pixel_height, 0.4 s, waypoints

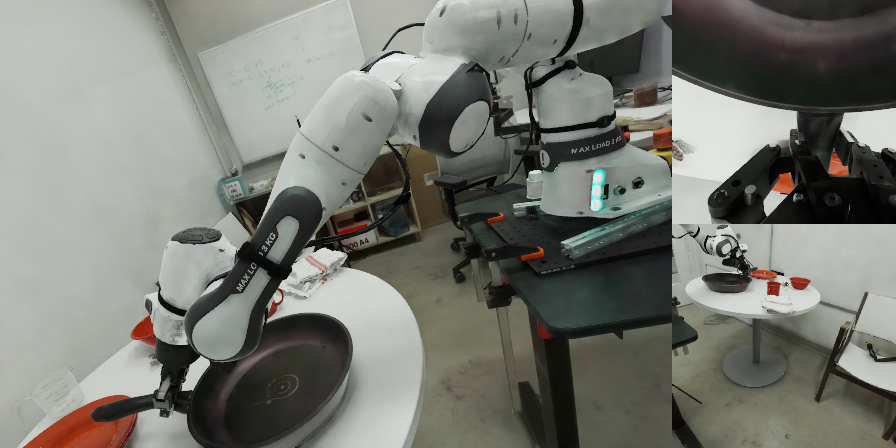R -440 385 457, -55 84 -1, 7 3 -100, 33. Camera 445, -10 31 95, 95 30 0

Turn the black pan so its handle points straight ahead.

R174394061496512497467
